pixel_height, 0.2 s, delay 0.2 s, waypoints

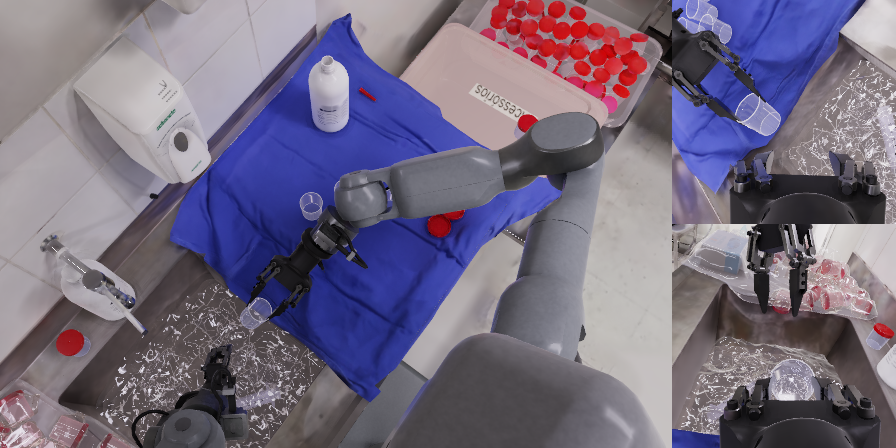R -149 1119 236, -63 53 -57, -77 -31 56, 47. L -194 1097 132, 5 85 52, 7 51 -85, 66. Camera 1498, 0 94 35, 100 0 0

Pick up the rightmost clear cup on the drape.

R260311379500500500499 L242358397500488481501
